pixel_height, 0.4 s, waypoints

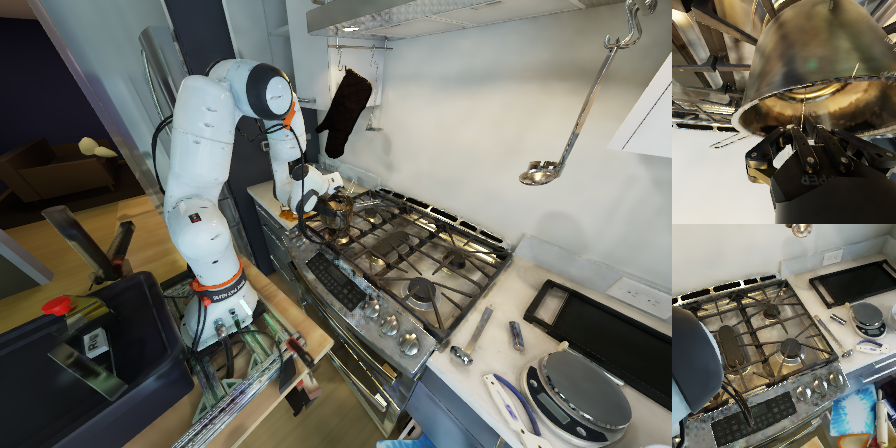R 11 511 902, 43 69 58, -81 0 59, 21. Camera 639, -2 58 82, 100 3 0

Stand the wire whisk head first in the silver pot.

R342202130500501500513
